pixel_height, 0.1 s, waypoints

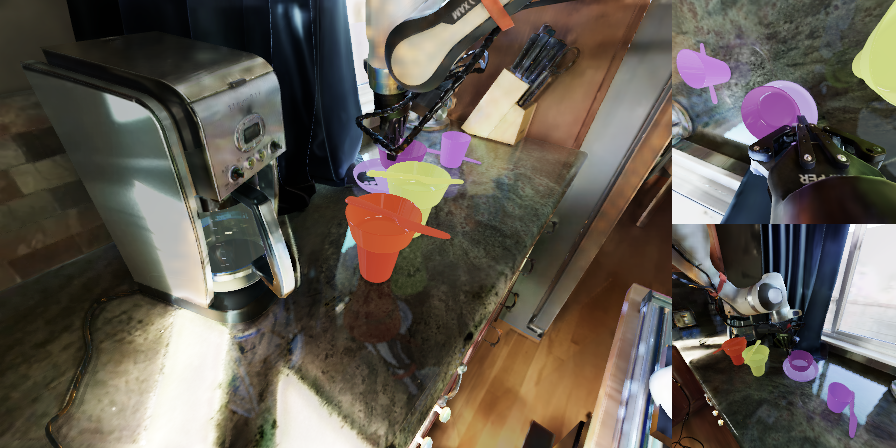R 131 322 699, 14 97 22, -52 26 -81, 2. Camera 426, 0 60 80, 100 0 0

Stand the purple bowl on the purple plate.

R381158091498504501498
